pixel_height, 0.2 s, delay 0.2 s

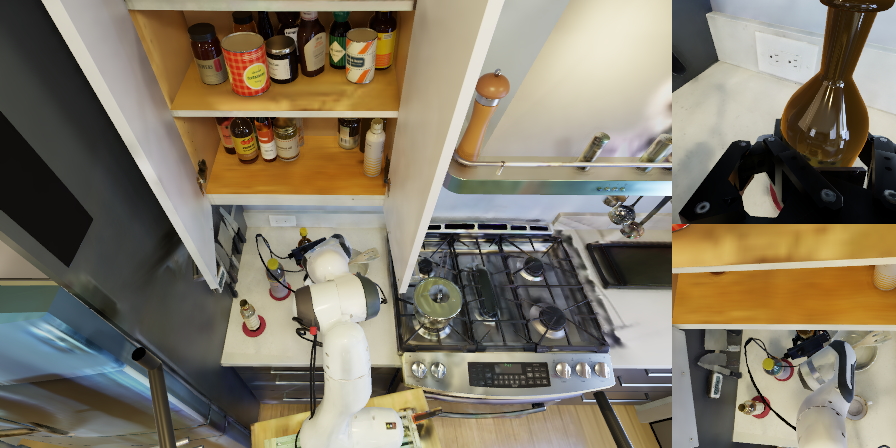R -134 1311 862, -40 44 81, 90 0 44, 64. Camera 1407, 0 80 60, 100 0 0

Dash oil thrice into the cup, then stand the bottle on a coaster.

R305247093500500500524
